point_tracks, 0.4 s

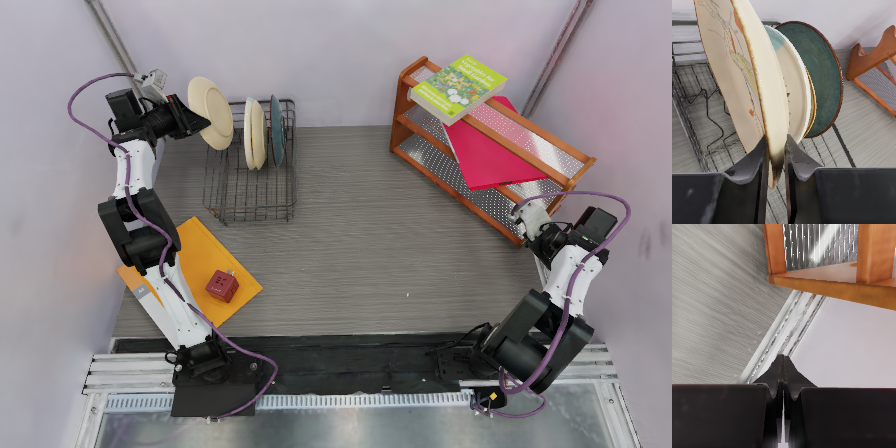R 498 64 949, 5 -12 99, 73 -67 -12, 0. L -342 -266 1021, 57 -53 63, 76 5 -65, 9. Camera 980, -2 -52 -85
0: (570.7, 261.3, 0.830)
1: (540.3, 253.3, 0.950)
2: (546.9, 247.8, 0.948)
10: (164.3, 139.4, 0.946)
11: (206.5, 120.2, 1.012)
12: (200.4, 121.6, 1.030)

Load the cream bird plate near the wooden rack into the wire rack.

0: (570.8, 261.2, 0.830)
1: (540.4, 253.3, 0.950)
2: (547.0, 247.8, 0.948)
10: (165.9, 142.4, 0.956)
11: (206.8, 123.7, 1.025)
12: (202.6, 124.6, 1.038)
